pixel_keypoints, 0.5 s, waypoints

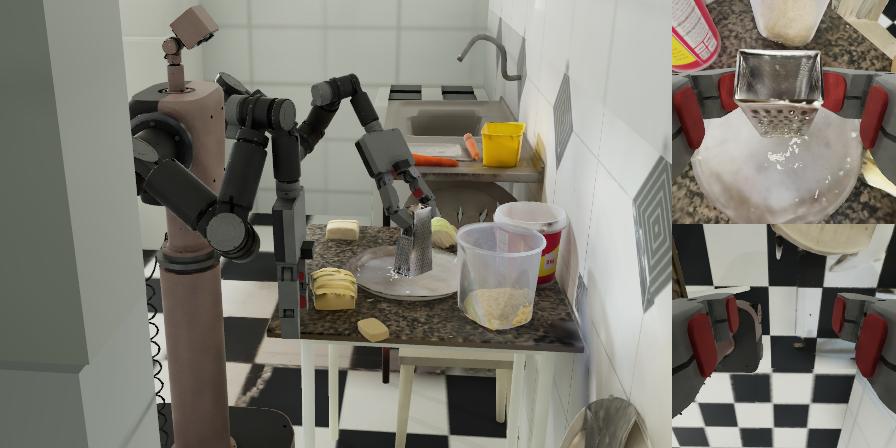R -81 192 1521, 3 94 34, -12 35 -93, 104. L 216 -4 1980, 42 89 -16, -74 23 -63, 53. Camera 843, 0 -94 -34

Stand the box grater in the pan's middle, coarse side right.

R457561498465622500453666496 L558435505583492526585488513
